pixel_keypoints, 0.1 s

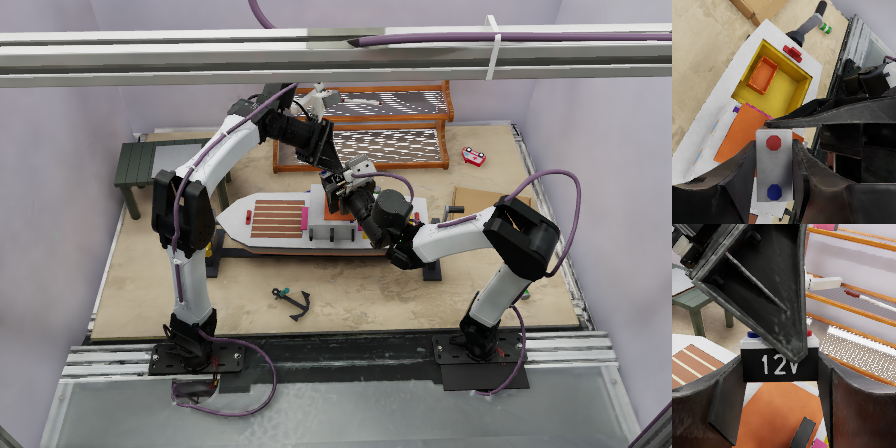R 1 -101 1295, -51 -75 42, 86 -46 22, 56. L 1 -127 1297, 86 27 44, 37 27 -89, 28. Camera 1172, 0 -66 -75

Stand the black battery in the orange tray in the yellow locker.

R529492500479447497521414502 L452387499502414509499411490
